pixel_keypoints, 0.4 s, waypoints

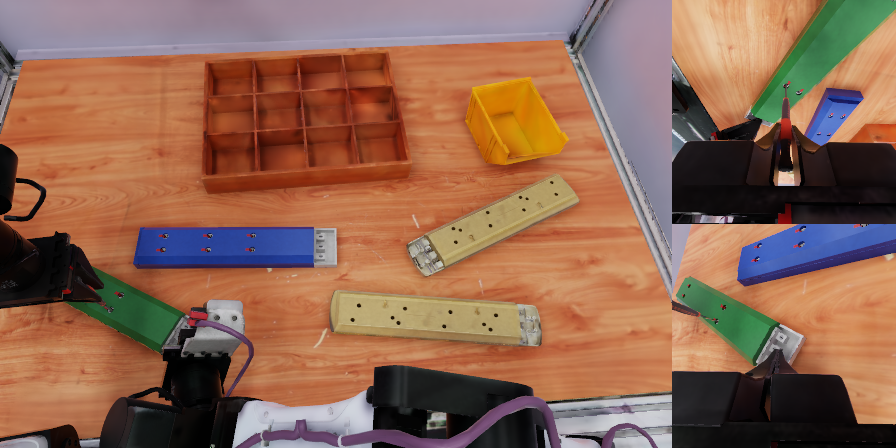R -209 163 666, -30 -59 75, 89 10 44, 0. L -319 87 615, -1 46 89, -14 -88 46, 13. Camera 697, 2 -46 -89

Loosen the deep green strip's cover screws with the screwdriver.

R368795529356687533370686531 L188525458240580459245599470
